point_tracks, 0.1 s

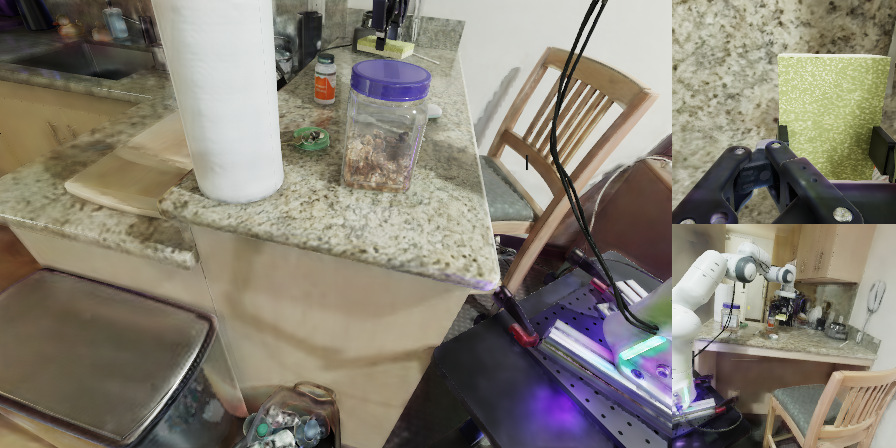R 118 -420 757, -5 76 65, -53 53 -66, 58. Camera 311, 6 -75 -66
0: (395.4, -20.0, 0.679)
1: (393.4, 41.5, 0.783)
2: (379.1, 47.0, 0.731)

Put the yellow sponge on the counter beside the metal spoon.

0: (391.0, 2.0, 0.709)
1: (385.6, 59.4, 0.802)
2: (379.0, 62.8, 0.777)
